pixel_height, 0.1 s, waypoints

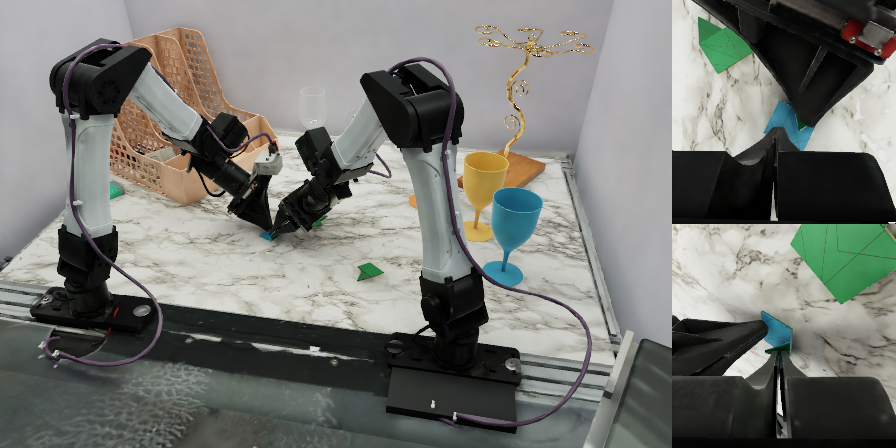R -118 666 960, -51 77 38, 63 63 -44, 0. L -141 666 986, 78 61 -16, -18 -2 -98, 0. Camera 687, 0 56 83, 100 0 0

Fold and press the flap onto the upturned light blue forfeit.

R275231017500500500501 L267224017501499502500
